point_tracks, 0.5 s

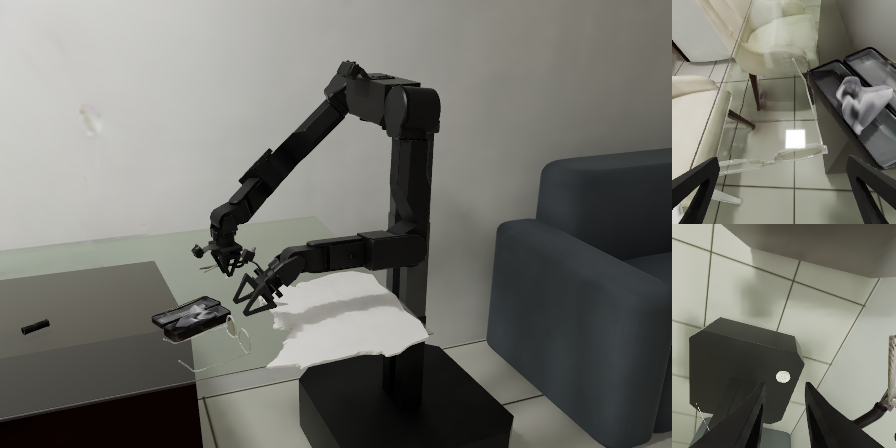R -332 144 1891, 1 94 35, -61 -27 74, 30. L -231 201 1537, -74 65 -19, -39 -18 91, 99. Base. Camera 805, 0 -94 -34
0: (224.5, 234.7, 1.849)
1: (231.2, 274.0, 1.872)
2: (223.3, 268.6, 1.910)
10: (279.2, 273.0, 1.559)
11: (237.0, 298.3, 1.591)
12: (249.0, 312.4, 1.483)
base: (0.000, 0.000, 0.000)

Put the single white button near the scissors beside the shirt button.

0: (224.5, 234.9, 1.847)
1: (231.4, 274.3, 1.870)
2: (223.3, 268.9, 1.908)
